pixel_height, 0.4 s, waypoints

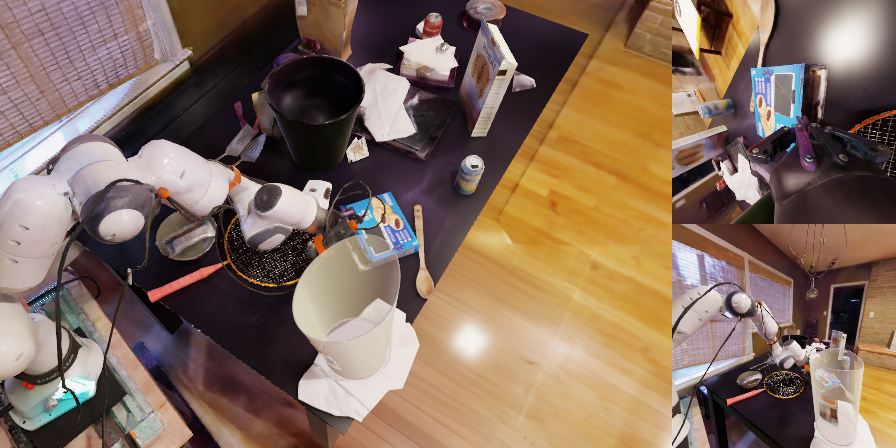R 43 1108 671, 57 79 22, -73 61 -31, 7. Camera 1174, 0 85 53, 100 0 0

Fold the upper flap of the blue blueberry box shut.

R351231069501501500495
